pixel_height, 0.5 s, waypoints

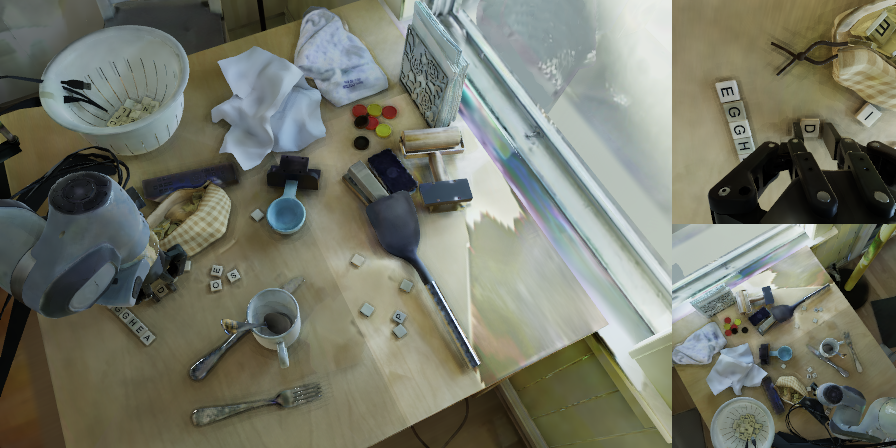R -297 885 317, 0 100 0, 77 0 64, 29. Camera 897, 1 89 45, 100 -1 0

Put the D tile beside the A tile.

R162291013500500500477
